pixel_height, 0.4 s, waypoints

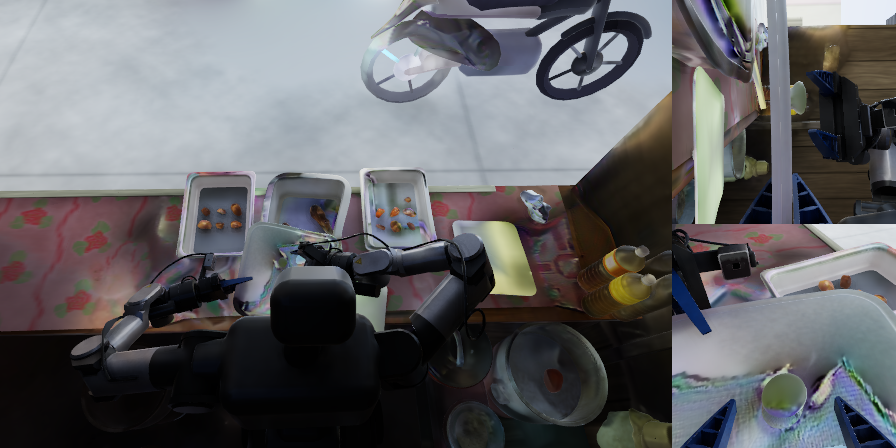R -114 1088 460, -84 46 27, 31 0 95, 61. L -242 1119 414, 95 0 31, 0 -100 0, 8. Camera 1292, 2 88 48, 100 -2 0

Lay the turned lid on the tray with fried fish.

R284263187499499500459 L249280173500500500492
